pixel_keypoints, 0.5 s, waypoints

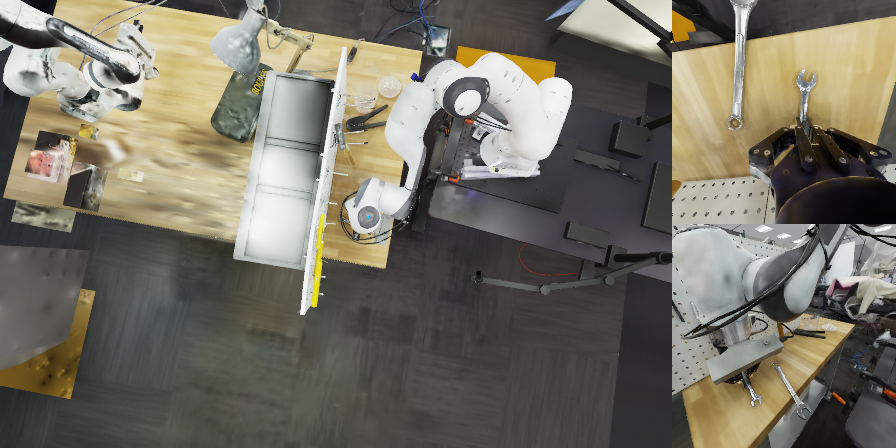R 88 4 1524, -2 8 100, -32 95 -8, 11. Camera 1530, -1 -10 -99

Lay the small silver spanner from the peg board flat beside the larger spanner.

R527497478525491480522509479
